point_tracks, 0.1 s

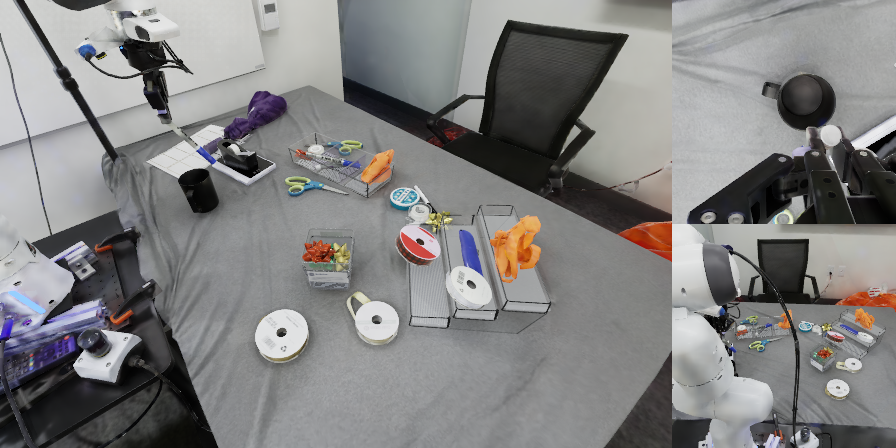R -399 -251 790, -3 76 65, -25 -64 73, 13. Camera 599, -8 -73 -68
0: (148.2, 61.4, 0.712)
1: (164.4, 119.3, 0.778)
2: (166.0, 113.5, 0.803)

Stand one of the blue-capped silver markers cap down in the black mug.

0: (144.8, 61.3, 0.709)
1: (161.1, 118.3, 0.780)
2: (162.0, 114.8, 0.795)
